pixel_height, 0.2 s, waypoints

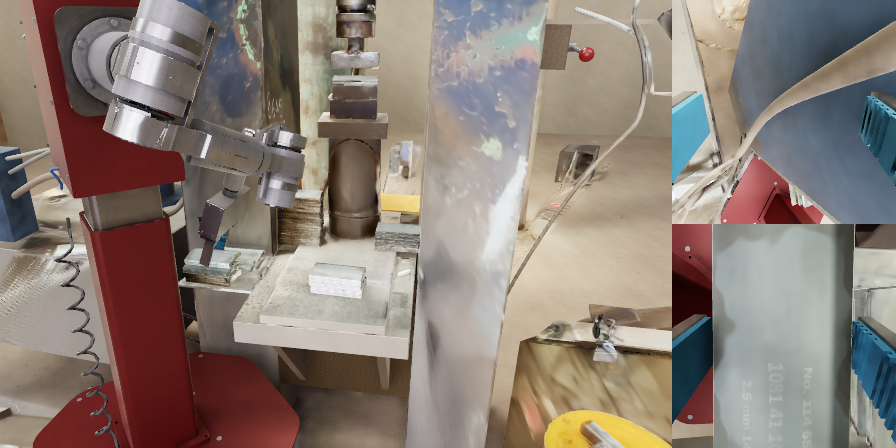R -293 503 1072, -35 93 11, 24 -2 97, 65. L -444 75 1396, 48 83 28, 84 -35 -41, 74. Camera 550, 0 37 93, 100 0 0

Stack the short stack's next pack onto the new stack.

R213255043499500500459
